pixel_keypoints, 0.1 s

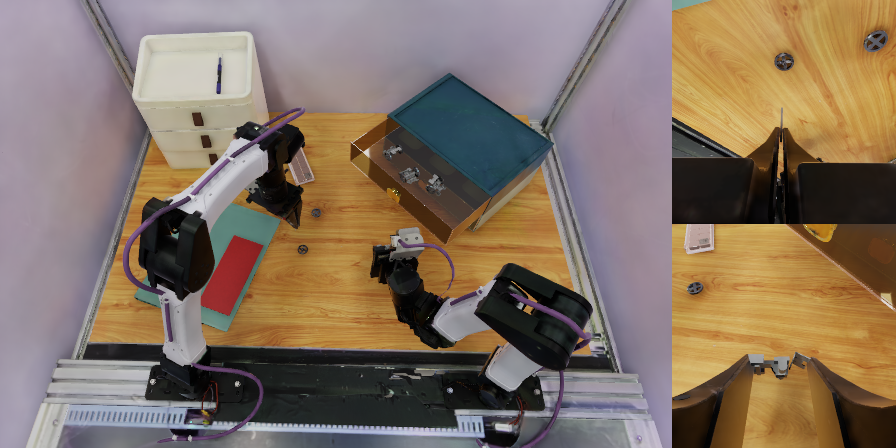R 114 56 987, -16 -74 65, 99 -11 12, 46. L -96 -4 968, 1 50 87, 53 -74 42, 1. Camera 957, -1 -51 -86

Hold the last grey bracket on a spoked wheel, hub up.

R558599498524545499547533501 L451452500459494499455500501
